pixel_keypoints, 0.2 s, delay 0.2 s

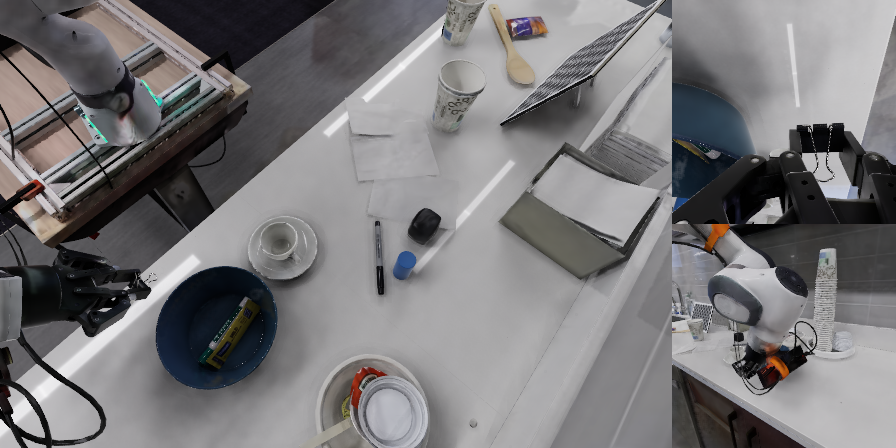R -307 93 558, 48 4 87, -63 -68 38, 33. Camera 605, 0 -45 -89

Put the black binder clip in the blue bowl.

R204612487299601505293586482
